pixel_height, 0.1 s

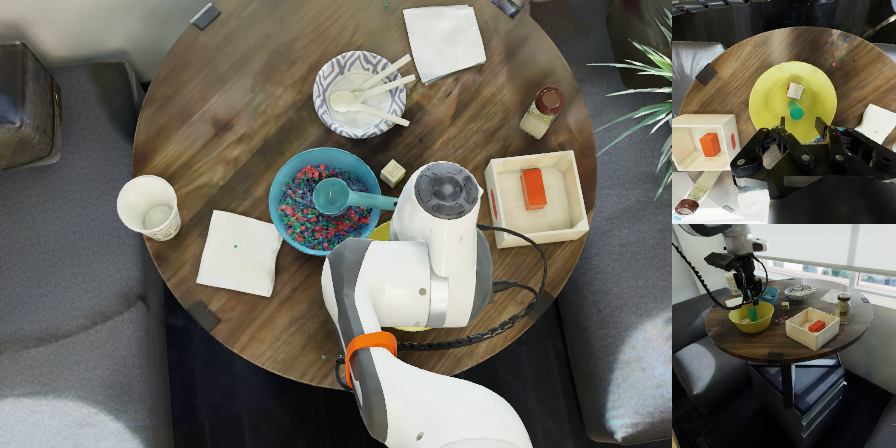R 107 1152 248, -3 100 -1, -99 -3 -13, 57. Camera 1255, 0 97 25, 100 0 0

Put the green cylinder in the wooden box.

R411265090500503497499
